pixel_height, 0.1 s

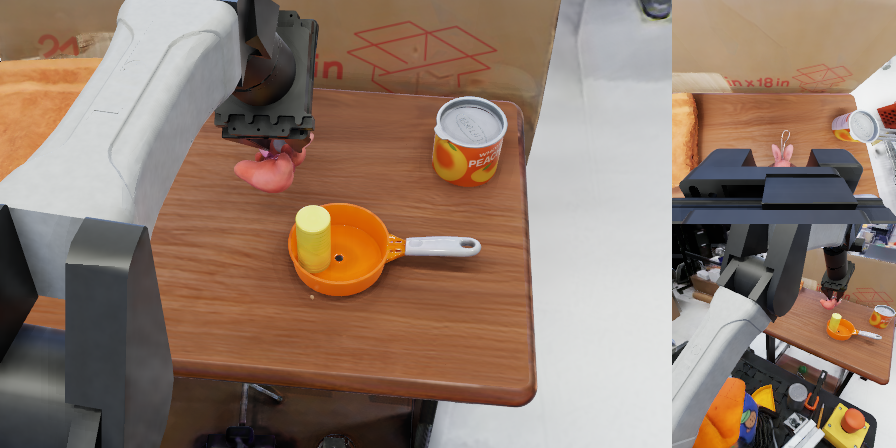R -46 550 528, 18 81 55, 98 -11 -15, 22. Camera 624, 0 78 62, 100 0 0

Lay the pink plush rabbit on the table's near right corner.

R336147118497523500496
